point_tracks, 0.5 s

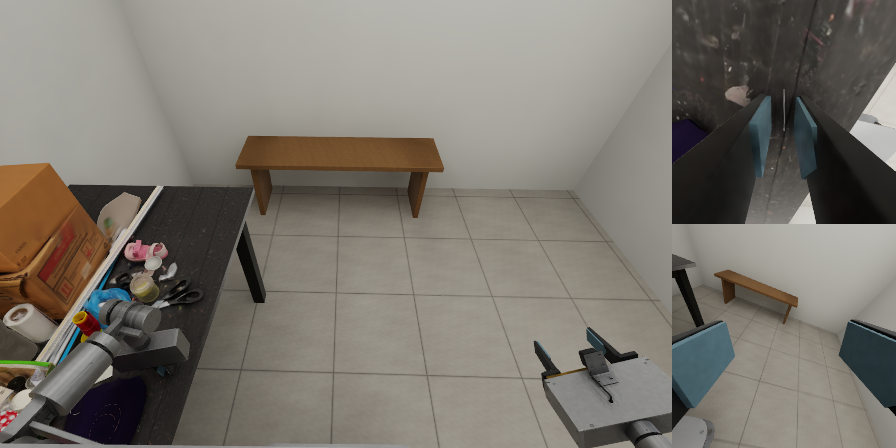R 409 216 568, 0 -41 91, 94 -31 -14, 82. L -437 374 826, 0 71 70, 98 -14 14, 17. Base. Camera 859, 0 -71 -70
0: (621.3, 409.1, 0.459)
1: (536.9, 352.7, 0.575)
2: (596.9, 338.1, 0.561)
10: (147.4, 348.3, 0.742)
11: (174.1, 367.3, 0.829)
12: (159.0, 370.1, 0.823)
base: (0.000, 0.000, 0.000)

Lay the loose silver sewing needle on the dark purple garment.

0: (621.3, 409.2, 0.459)
1: (536.9, 352.7, 0.575)
2: (596.9, 338.0, 0.560)
10: (147.1, 348.5, 0.742)
11: (172.6, 367.6, 0.829)
12: (159.5, 370.1, 0.824)
